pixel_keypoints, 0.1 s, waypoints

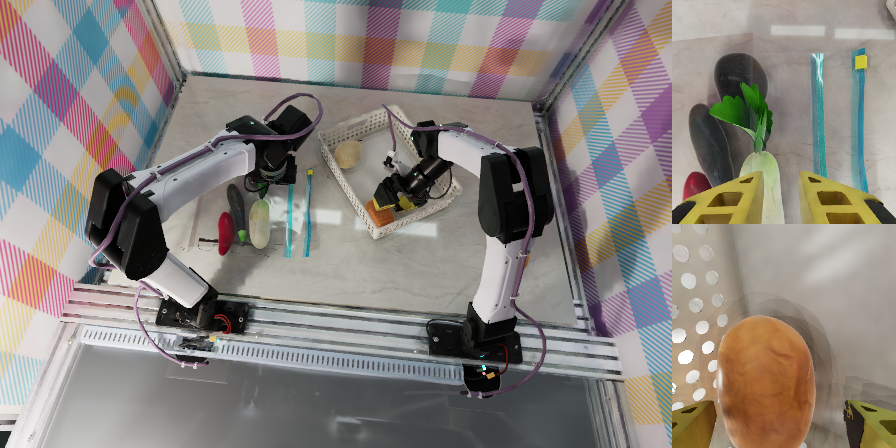R 132 -42 942, -56 56 61, 75 2 67, 69. L -145 -116 863, -15 2 99, 99 8 15, 18. Camera 860, 2 -47 -88

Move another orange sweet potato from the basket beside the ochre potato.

R578438510534480508556483504 L437411500448426501427424500
